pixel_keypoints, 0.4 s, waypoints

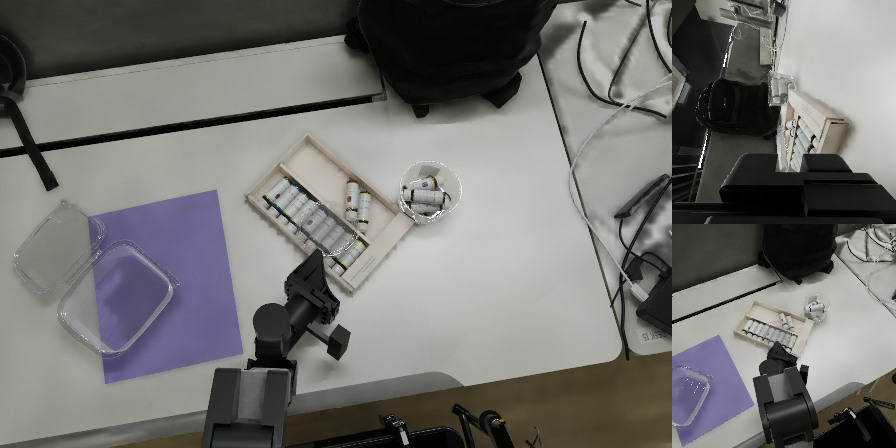R -37 57 1046, 59 -68 44, -6 50 86, 3. Camera 1089, 0 -28 -96

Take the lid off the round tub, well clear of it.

R423627491466552495466557491
